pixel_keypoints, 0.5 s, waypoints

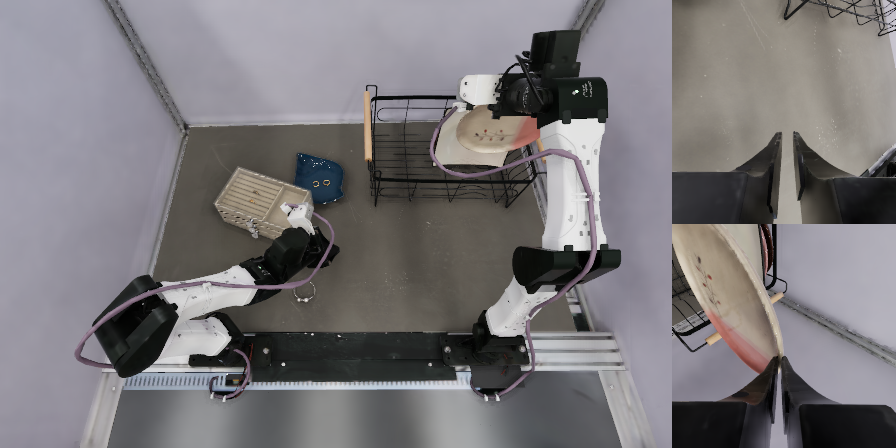R 375 -264 745, 4 -36 93, 0 -93 -36, 5. L -8 60 932, 56 -39 73, 77 -7 -63, 13. Camera 946, -3 -48 -88

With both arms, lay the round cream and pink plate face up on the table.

R723328447691329453693313455 L494569503528523482517528493
